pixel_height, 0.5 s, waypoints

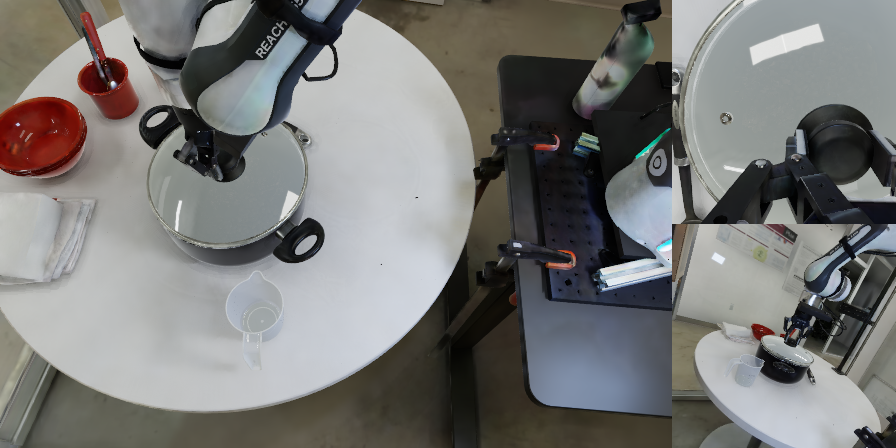R -162 618 418, 1 100 0, -49 1 -87, 46. Camera 775, 0 89 45, 100 0 0

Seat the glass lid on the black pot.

R223163149500500500460
